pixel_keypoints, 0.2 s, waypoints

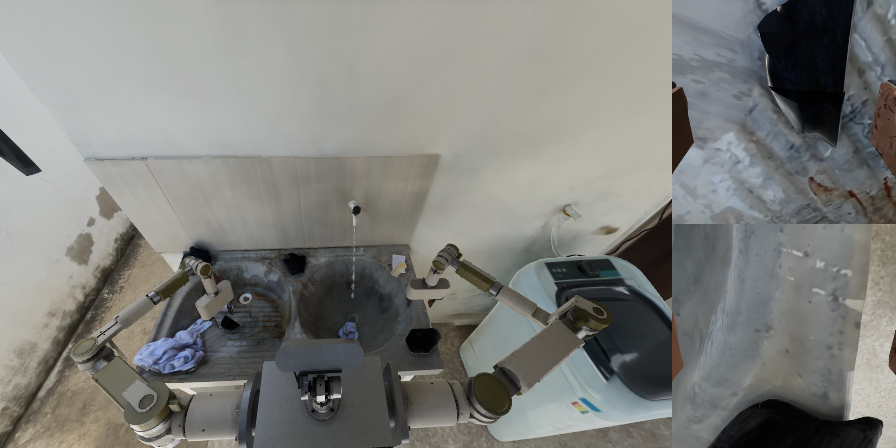R 351 337 1140, -1 67 74, 100 -2 3, 84. L -492 415 1183, 1 82 57, 51 -49 70, 72. Camera 1163, 1 -68 -74

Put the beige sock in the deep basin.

R590598500570619500595618500 L377597527391613529377640512
